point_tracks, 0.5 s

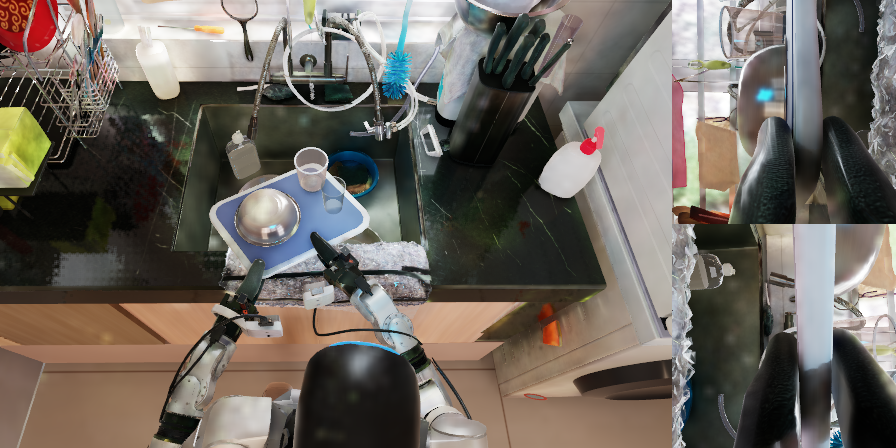R -40 35 820, -65 -66 37, 1 -50 -87, 12. L -140 83 791, 41 -78 46, -1 50 86, 12. Camera 836, 2 -49 -87
0: (356.8, 287.3, 0.775)
1: (315.3, 246.2, 0.833)
2: (314.8, 238.5, 0.806)
10: (226.3, 326.6, 0.735)
11: (261.9, 272.1, 0.805)
12: (259.5, 265.0, 0.777)

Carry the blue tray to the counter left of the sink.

0: (356.6, 287.4, 0.774)
1: (315.3, 250.5, 0.848)
2: (314.3, 234.3, 0.790)
10: (226.2, 326.7, 0.737)
11: (261.4, 271.1, 0.801)
12: (259.9, 266.6, 0.784)
